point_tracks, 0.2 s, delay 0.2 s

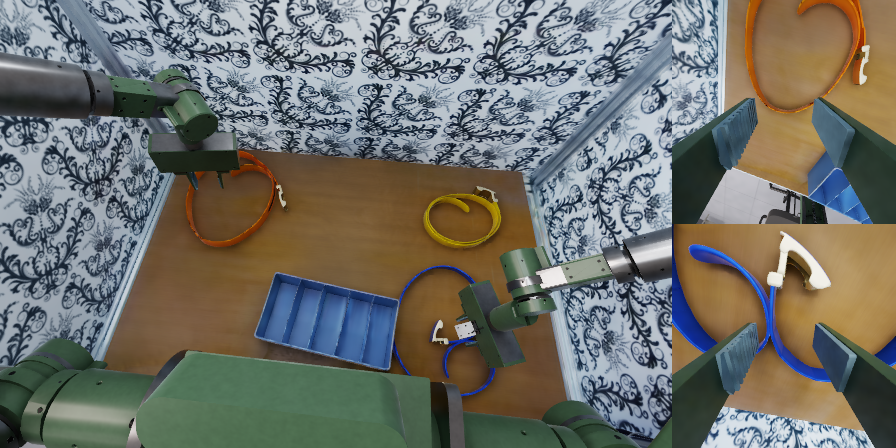R 305 248 728, 1 43 90, -23 -88 43, 51. L -296 -97 728, -18 39 90, 97 -8 23, 51. Camera 829, 0 -44 -90
0: (489.9, 323.3, 0.620)
1: (473.9, 347.0, 0.713)
2: (461.6, 315.8, 0.743)
10: (196.9, 151.4, 0.619)
11: (224.4, 181.5, 0.736)
12: (191.9, 183.0, 0.720)

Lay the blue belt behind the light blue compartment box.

0: (492.9, 332.3, 0.612)
1: (476.8, 355.6, 0.704)
2: (462.7, 324.5, 0.734)
10: (196.8, 151.4, 0.619)
11: (224.3, 181.5, 0.736)
12: (192.0, 183.0, 0.720)
